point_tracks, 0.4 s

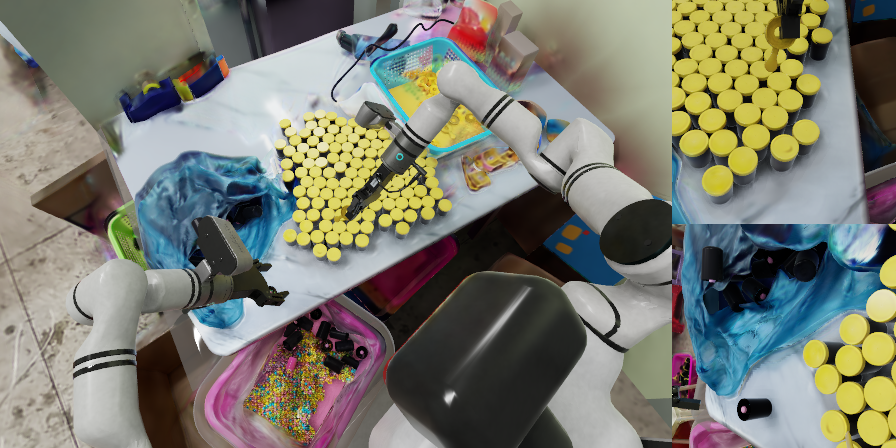R 34 -21 786, -55 68 49, 51 -19 84, 5. L -123 111 722, 47 8 88, 56 74 -37, 63. Camera 838, 0 -45 -89
0: (386.9, 171.4, 0.727)
1: (349.2, 215.2, 0.775)
2: (354.8, 213.1, 0.796)
10: (227.3, 284.9, 0.617)
11: (283.3, 298.7, 0.706)
12: (262.1, 264.6, 0.737)

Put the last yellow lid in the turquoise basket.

0: (416.3, 120.4, 0.724)
1: (389.2, 163.4, 0.814)
2: (392.5, 158.3, 0.826)
10: (225.7, 284.7, 0.614)
11: (282.3, 298.9, 0.703)
12: (260.8, 264.1, 0.735)
